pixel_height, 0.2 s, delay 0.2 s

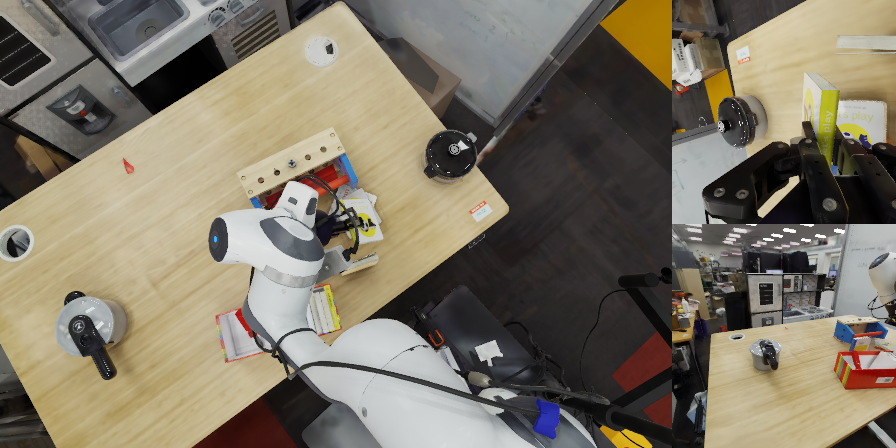R 41 882 168, 64 74 21, -69 67 -27, 13. Camera 1044, 0 98 19, 100 0 0

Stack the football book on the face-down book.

R354212104506514496487
